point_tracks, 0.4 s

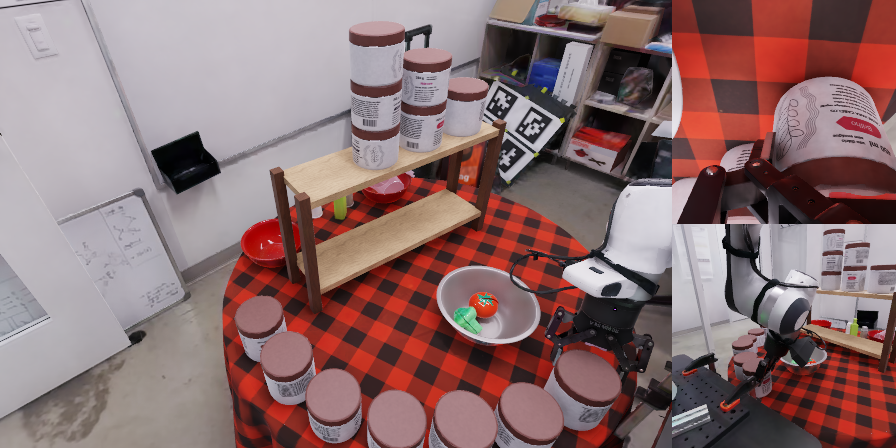R 423 260 691, -14 94 32, 86 27 -43, 86. Camera 720, -5 -78 -63
0: (606.9, 314.5, 0.653)
1: (548.9, 362.2, 0.714)
2: (618.1, 389.0, 0.668)

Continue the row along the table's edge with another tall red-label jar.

0: (603.1, 313.6, 0.656)
1: (557.3, 365.5, 0.708)
2: (599.3, 382.4, 0.680)
